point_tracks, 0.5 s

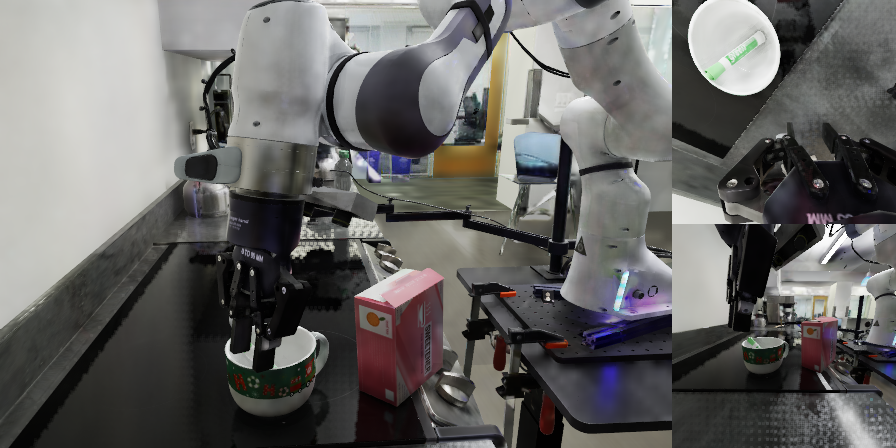R -88 132 500, -12 98 15, 66 19 -72, 42. Camera 424, 0 -96 -29
0: (263.2, 238.5, 0.482)
1: (236.8, 339.4, 0.522)
2: (268.8, 362.2, 0.477)

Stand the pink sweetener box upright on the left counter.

0: (337.4, 196.6, 0.545)
1: (297.1, 286.0, 0.599)
2: (360.2, 311.4, 0.523)
